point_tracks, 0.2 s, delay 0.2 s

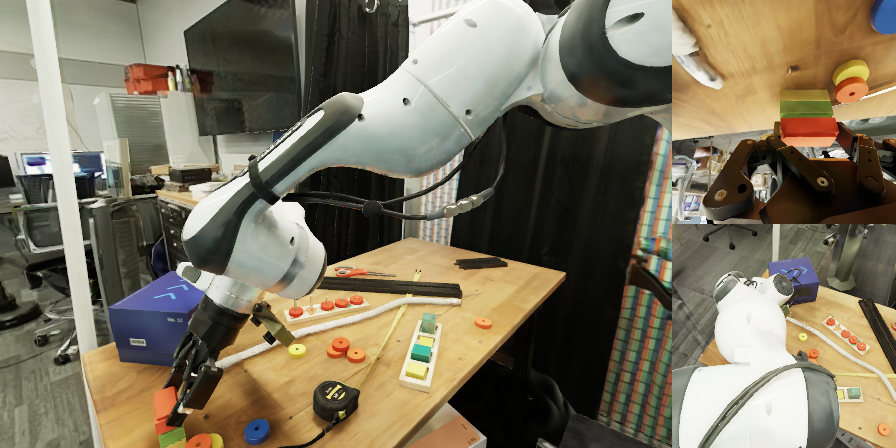R -239 267 483, -45 89 -8, 51 19 -84, 64. Camera 426, -3 -97 -24
0: (212.7, 330.8, 0.492)
1: (170.7, 388.0, 0.518)
2: (176.1, 425.2, 0.448)

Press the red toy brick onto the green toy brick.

0: (210.8, 324.9, 0.490)
1: (172.9, 390.5, 0.502)
2: (175.7, 409.7, 0.465)
